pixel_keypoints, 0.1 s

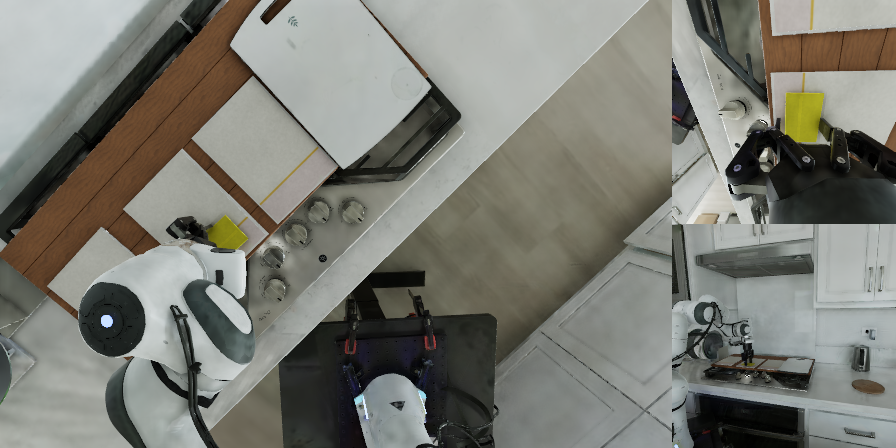R -209 37 692, 0 -14 99, -67 -73 -11, 67. Camera 759, 4 16 -99

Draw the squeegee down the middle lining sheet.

R373567506411568507374514503
